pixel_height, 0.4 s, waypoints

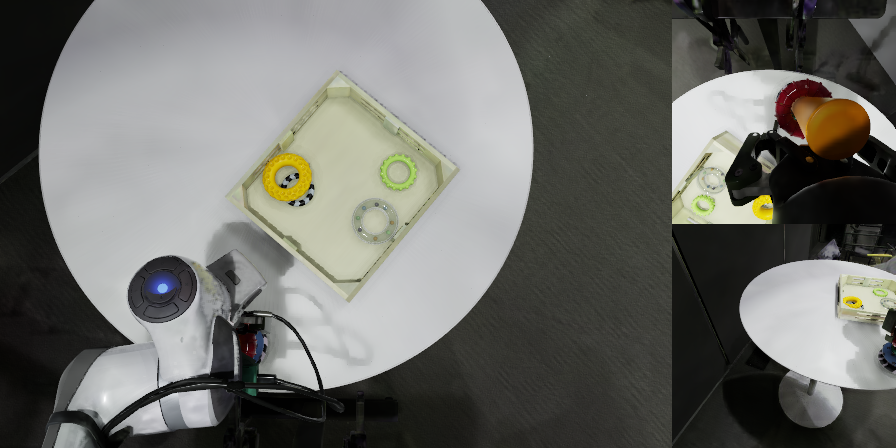R -170 872 -63, 1 98 -18, -100 1 4, 83. Camera 963, 0 99 12, 100 0 0

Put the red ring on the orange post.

R231328085500499500460
